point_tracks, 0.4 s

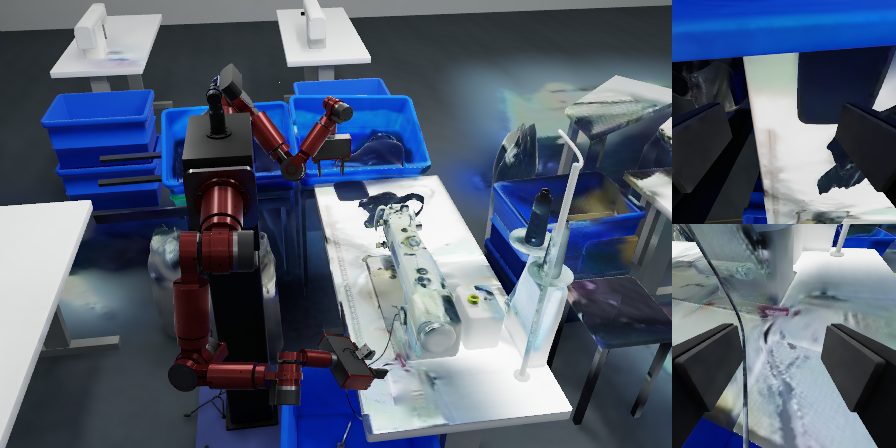R 104 368 1552, 77 20 60, 42 54 -73, 58. L -21 -202 2286, 0 84 55, 99 -8 13, 78. Camera 1228, 0 -83 -56
0: (340.4, 361.2, 1.481)
1: (368.8, 353.9, 1.581)
2: (382.7, 374.9, 1.524)
10: (330.6, 143.4, 2.220)
11: (343.2, 170.8, 2.292)
12: (318.1, 172.6, 2.279)

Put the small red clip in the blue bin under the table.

0: (352.0, 356.7, 1.507)
1: (382.8, 350.5, 1.599)
2: (395.0, 371.3, 1.540)
